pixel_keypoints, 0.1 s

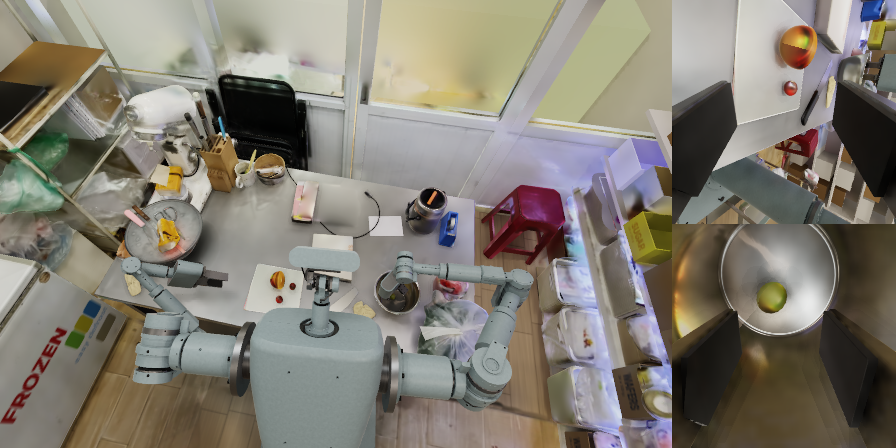R 215 264 1368, -2 52 85, -68 62 -39, 49. L -432 213 1309, 83 23 51, 55 -48 -68, 60. Camera 1371, 2 -52 -86

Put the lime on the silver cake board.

R559582500558592498550607502
